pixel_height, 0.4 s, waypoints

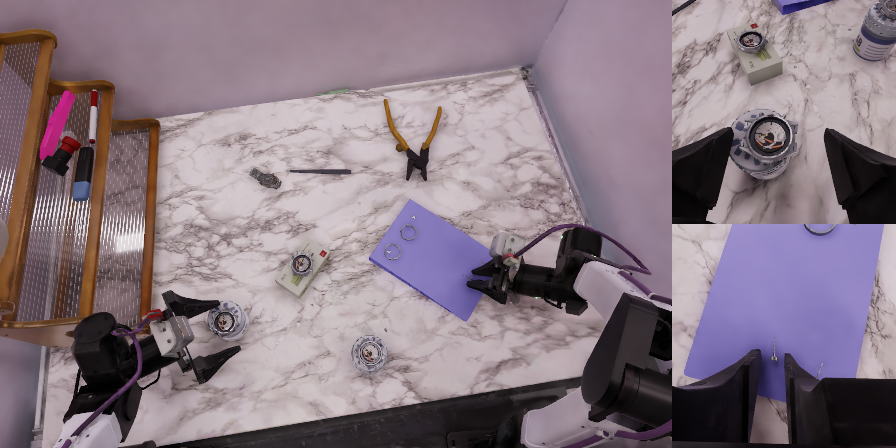R 262 865 249, -82 47 33, 36 -1 93, 21. L -211 803 144, 85 22 48, 49 0 -87, 84. Camera 891, -1 92 39, 100 1 0

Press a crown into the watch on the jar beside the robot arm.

R475277028500499500499 L223326091500500500501
